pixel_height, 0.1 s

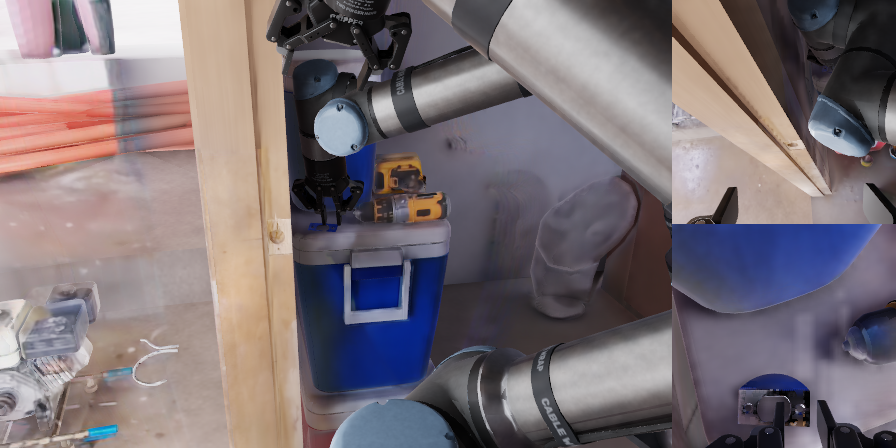R -18 428 1073, 6 93 36, 99 0 -17, 26. L -18 106 706, -30 78 54, 95 26 16, 88. Camera 455, -1 38 92, 100 2 0

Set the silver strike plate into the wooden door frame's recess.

R333224011501504500499 L322079349
